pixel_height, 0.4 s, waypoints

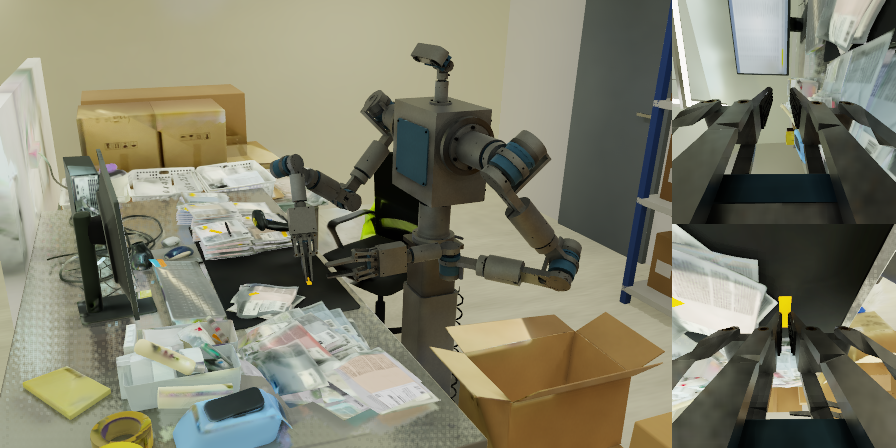R -85 817 1768, 12 90 -43, 97 -1 25, 7. L -13 710 1580, -96 7 -28, 7 100 2, 24. Camera 886, 0 34 94, 100 0 0

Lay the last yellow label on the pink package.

R296271097500511501496 L331269177500500500502
